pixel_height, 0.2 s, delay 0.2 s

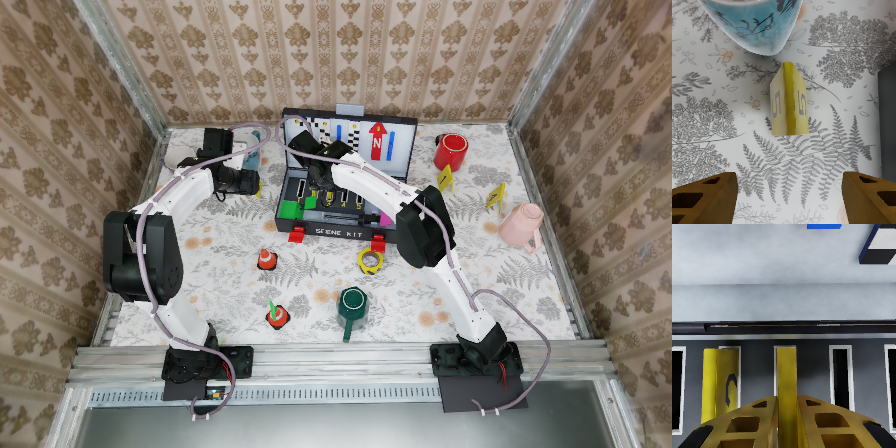R -22 809 609, 6 85 52, 99 0 -12, 7. L -255 787 587, 6 85 52, 100 -1 -10, 50. Camera 901, -1 86 51, 100 1 0

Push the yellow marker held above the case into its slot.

R330182090501500501493 L241183114500500500499
